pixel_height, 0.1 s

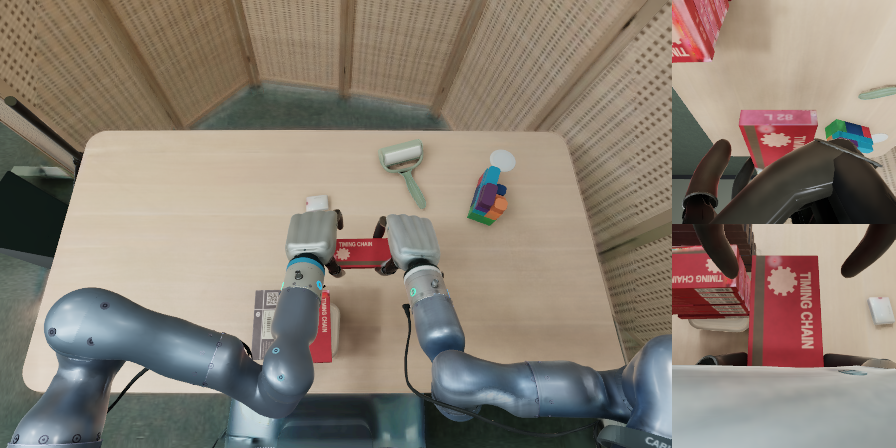R 79 670 197, -57 82 -2, -2 1 100, 54, tips -20 91 122, -37 134 138, -41 83 88, -49 72 69, -62 80 53. L 4 653 201, 58 82 1, -2 1 100, 79, tips 17 75 132, 31 141 140, 31 77 82, 45 70 68, 61 81 61. Camera 897, 0 93 36, 100 0 0

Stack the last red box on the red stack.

R376252230501500500474t500500500i500500500r500500500l500500500 L353251232500500500506t500501500i500499500
